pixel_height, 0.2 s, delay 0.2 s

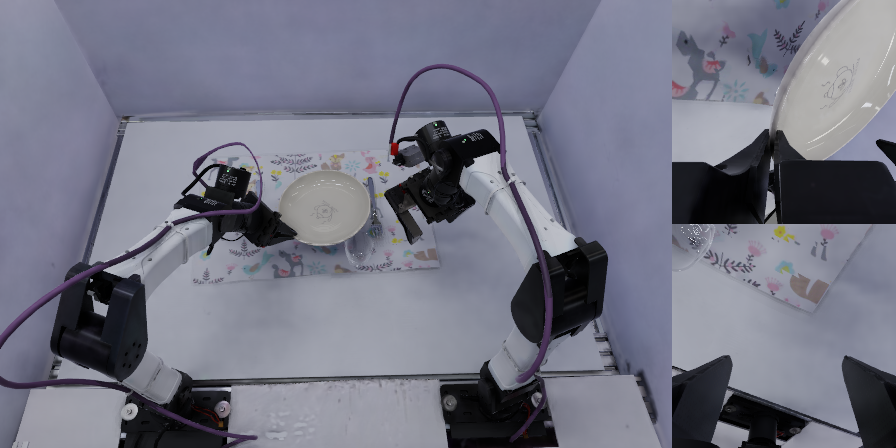R 190 786 475, -13 97 20, 85 0 53, 89. L -92 832 487, 47 78 40, 56 -62 55, 6. Camera 949, 1 85 52, 100 -1 0

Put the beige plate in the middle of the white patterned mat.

R429226163500500500501 L288223068503482502494
